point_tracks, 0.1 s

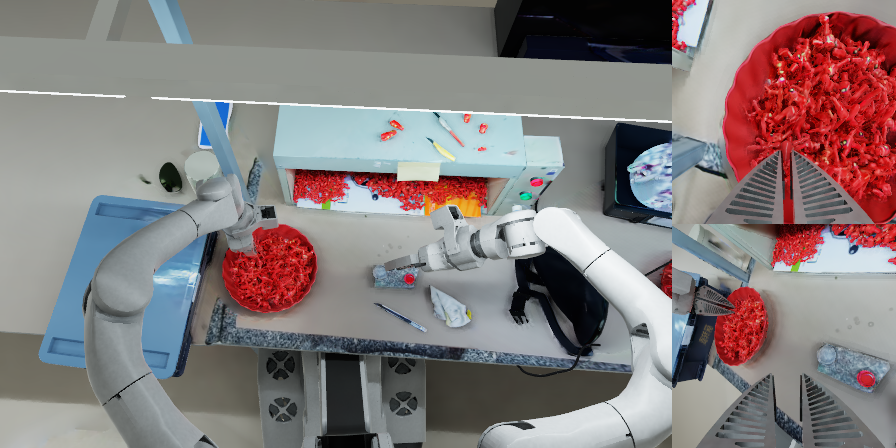R 139 98 1186, -61 24 75, 78 -1 63, 29. L -223 68 1341, 4 39 92, 22 89 -39, 8. Camera 1308, -1 -40 -92
0: (433.7, 255.9, 1.096)
1: (387.8, 266.5, 1.171)
2: (402.4, 265.2, 1.202)
10: (242.9, 232.5, 1.231)
11: (253.1, 254.3, 1.336)
12: (251.5, 244.8, 1.347)

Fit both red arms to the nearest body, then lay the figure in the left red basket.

0: (433.7, 255.9, 1.096)
1: (387.6, 266.6, 1.170)
2: (402.6, 265.2, 1.202)
10: (243.2, 232.5, 1.234)
11: (253.7, 256.5, 1.336)
12: (251.4, 242.6, 1.352)
